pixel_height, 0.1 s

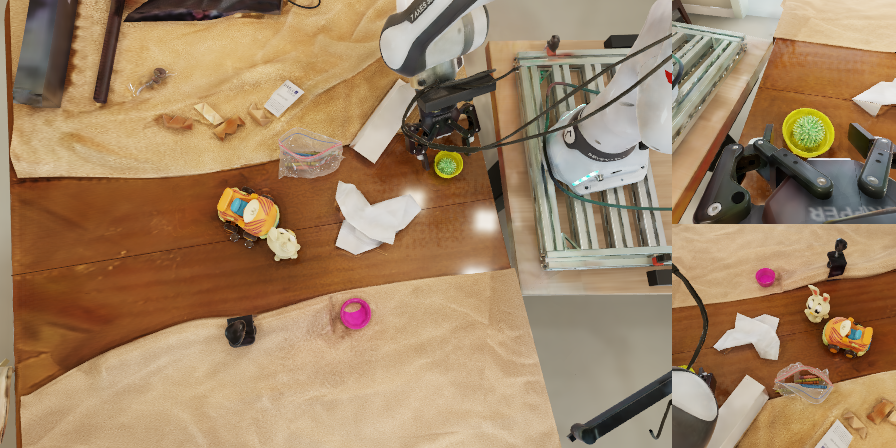R 228 939 333, 26 63 -73, -94 -1 -34, 89. Camera 974, 0 98 21, 100 0 0

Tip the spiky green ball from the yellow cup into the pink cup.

R450166030502499500500
